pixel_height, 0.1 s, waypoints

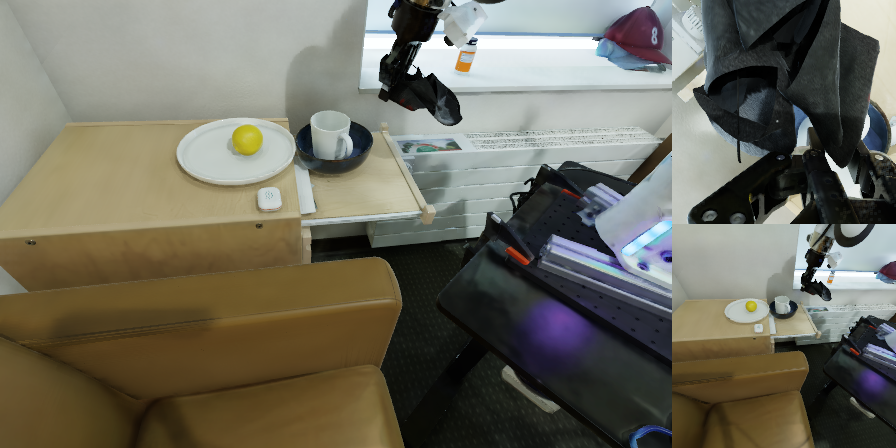R 120 286 648, -16 98 13, -53 3 -85, 20. Camera 487, 4 72 69, 100 -6 0

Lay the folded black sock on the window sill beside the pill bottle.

R400079218497487499481
